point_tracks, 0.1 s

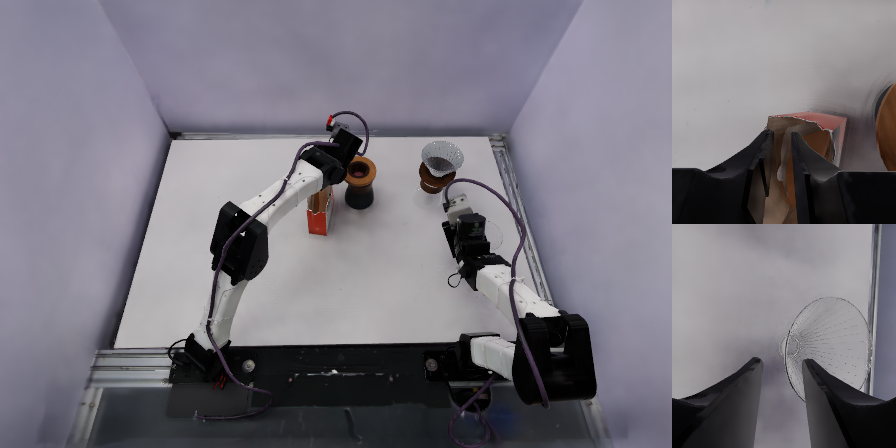R 352 40 994, 24 -35 90, 89 -29 -35, 30. L -49 -143 1029, -21 -31 93, 95 18 27, 13. Camera 953, 0 -51 -86
0: (471.4, 258.2, 0.886)
1: (458.0, 241.3, 1.003)
2: (477.2, 236.2, 0.985)
10: (326.0, 181.0, 0.917)
11: (324.0, 173.7, 1.033)
12: (312.4, 171.1, 1.024)

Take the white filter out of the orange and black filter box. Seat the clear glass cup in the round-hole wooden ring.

0: (471.4, 252.0, 0.892)
1: (458.1, 236.7, 1.010)
2: (477.0, 231.4, 0.992)
10: (325.9, 182.6, 0.928)
11: (323.7, 175.3, 1.044)
12: (312.4, 172.8, 1.035)
